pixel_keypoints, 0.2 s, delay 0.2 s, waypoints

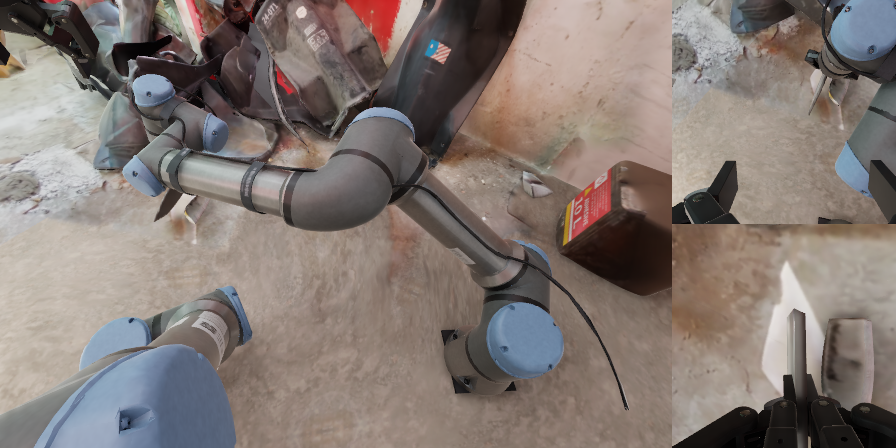R -457 -118 861, -26 51 82, 93 35 8, 7. L -406 -221 420, -31 31 90, 95 4 31, 87. Camera 749, 3 -56 -83

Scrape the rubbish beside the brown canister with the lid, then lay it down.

R341402514345442513351445512 L152138499262278501164253497
